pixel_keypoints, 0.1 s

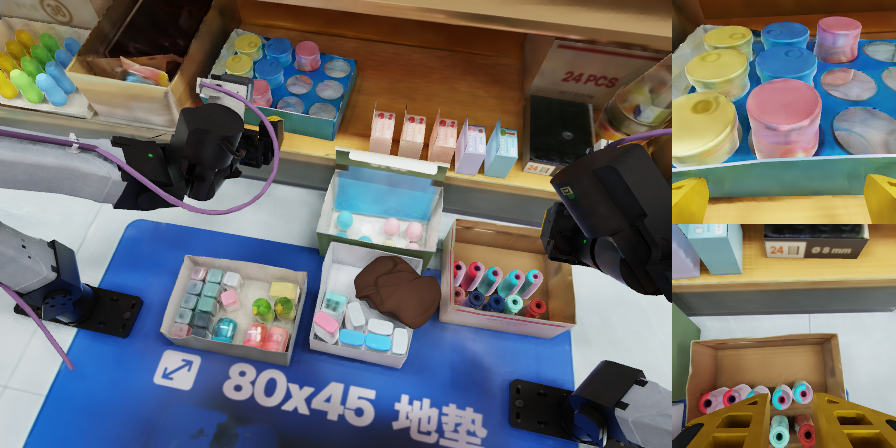R 294 2 544, 14 -17 98, 98 18 -11, 17. L -142 -174 701, 23 -65 72, 97 22 -11, 75. Camera 703, 0 -47 -88

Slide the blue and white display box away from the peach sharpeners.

R777533500717498500744506501 L367422471431368475371349475
